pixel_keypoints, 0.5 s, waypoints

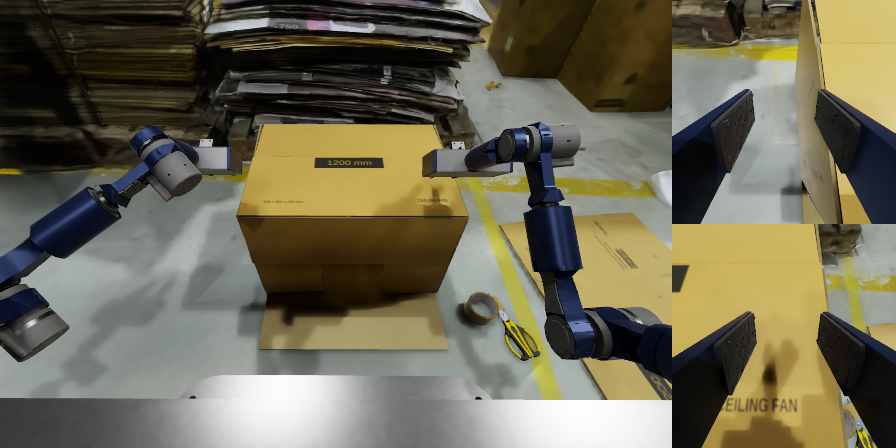R 265 -127 789, -1 -3 100, 100 1 1, 47. L -282 -132 787, 0 -3 100, 100 0 0, 47. Base. Camera 924, 0 -66 -75

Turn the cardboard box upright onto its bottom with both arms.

R626412500591423500621424500 L366408500402420500372420500 B524493500
